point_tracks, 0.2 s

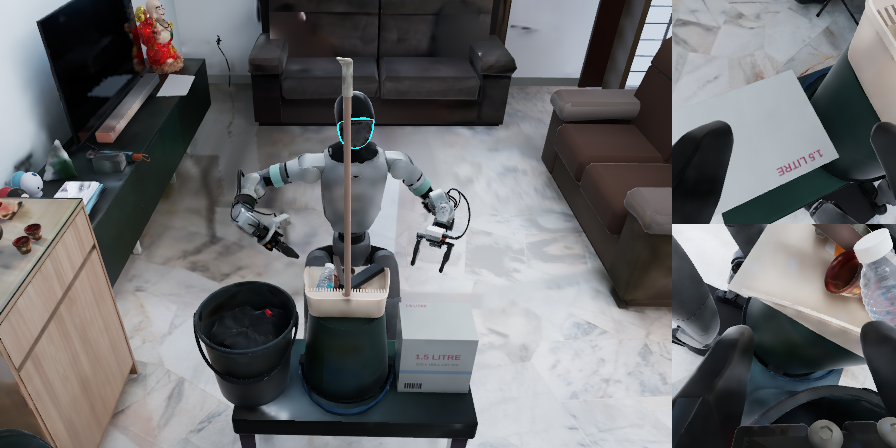R -137 92 1691, 70 58 41, 42 14 -90, 54. L 268 120 1624, -33 92 -20, -91 -25 34, 75. Camera 1900, 0 -82 -58
0: (260.8, 231.8, 1.641)
1: (286.7, 252.0, 1.724)
2: (295.2, 256.6, 1.657)
10: (439.8, 227.2, 1.648)
11: (412.2, 260.6, 1.640)
12: (443.5, 269.6, 1.608)

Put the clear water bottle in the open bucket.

0: (276.8, 227.7, 1.586)
1: (295.3, 250.9, 1.679)
2: (310.5, 252.6, 1.625)
10: (440.4, 225.7, 1.646)
11: (412.7, 259.1, 1.637)
12: (444.1, 268.1, 1.605)
